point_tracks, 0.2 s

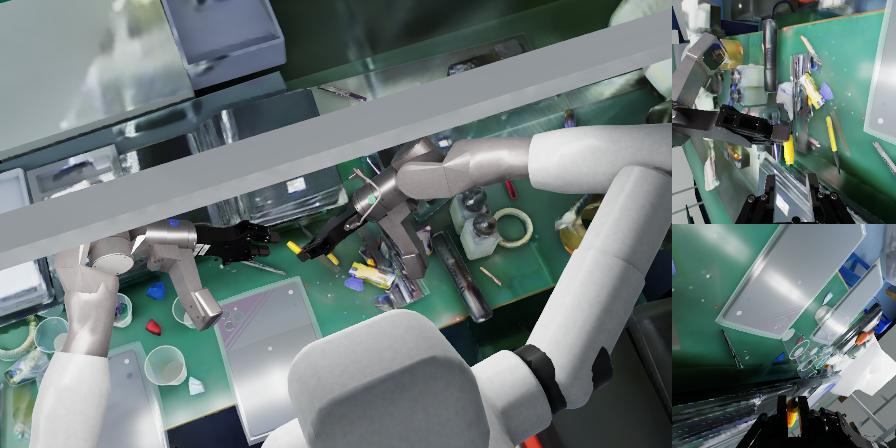R -51 48 1254, -71 51 49, -27 45 -85, 10. L -111 32 1228, 80 6 60, -51 58 63, 29. Camera 1329, 0 -40 -92
0: (357.8, 215.6, 1.195)
1: (308.0, 248.6, 1.267)
2: (302.5, 257.3, 1.241)
10: (200.1, 240.8, 1.156)
11: (260.4, 252.5, 1.244)
12: (274.3, 235.4, 1.213)

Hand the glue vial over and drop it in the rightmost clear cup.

0: (357.7, 215.6, 1.195)
1: (307.1, 250.0, 1.262)
2: (303.4, 255.8, 1.245)
10: (204.2, 240.9, 1.161)
11: (264.1, 252.6, 1.248)
12: (277.9, 235.6, 1.218)
